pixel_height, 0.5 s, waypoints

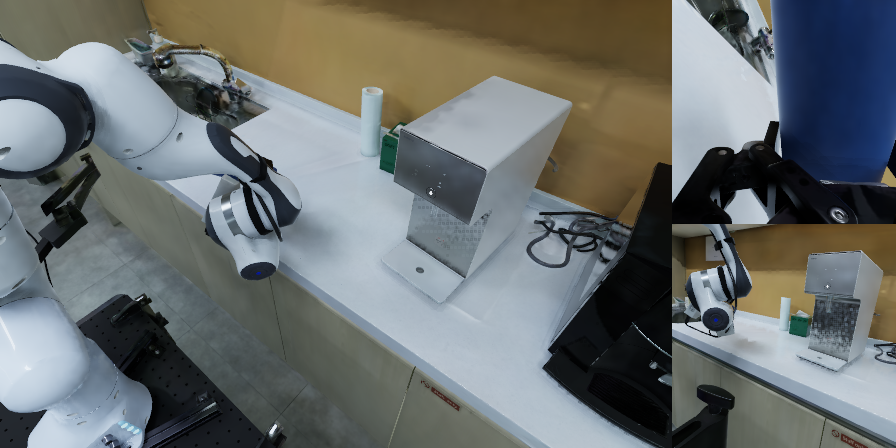R -207 601 792, -17 3 99, 53 -84 12, 71. Camera 751, 0 71 70, 100 0 0

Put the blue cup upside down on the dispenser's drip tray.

R291188159510503415501
